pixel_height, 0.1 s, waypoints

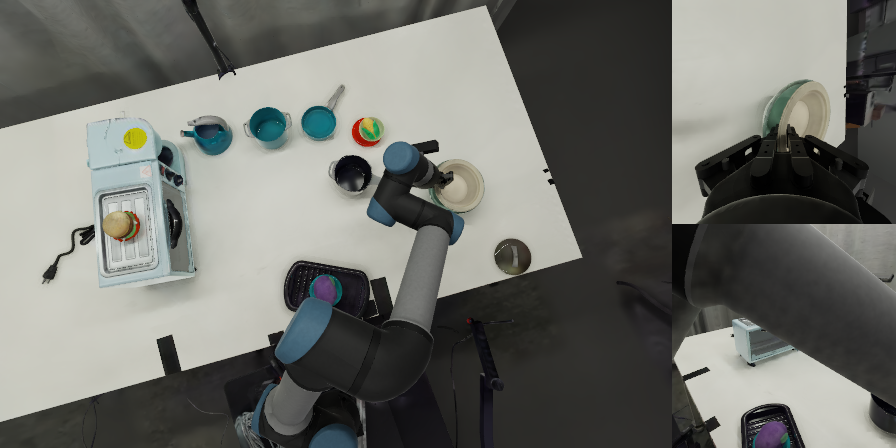R 299 1038 280, 54 84 0, 84 -54 0, 10. Camera 1138, 0 99 16, 100 0 0

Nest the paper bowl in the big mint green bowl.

R438185097500500500499
